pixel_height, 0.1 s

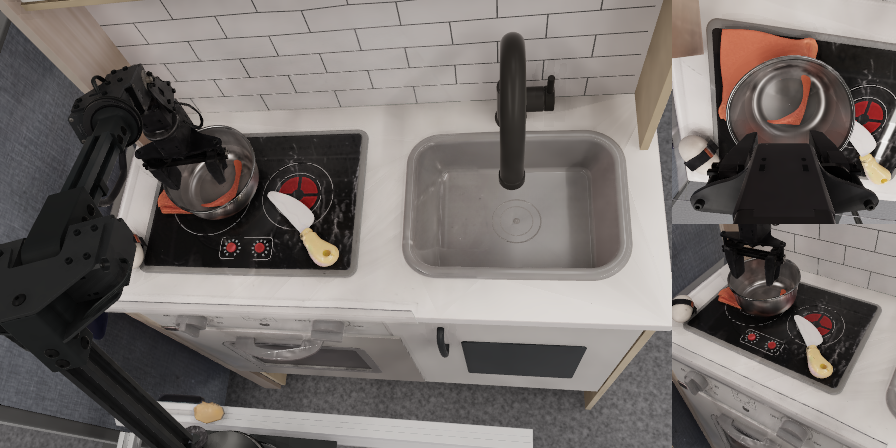R -314 622 364, -1 100 -8, 100 1 2, 51. Camera 764, -21 89 40, 97 23 0

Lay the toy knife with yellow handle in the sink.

R243193144514472503499
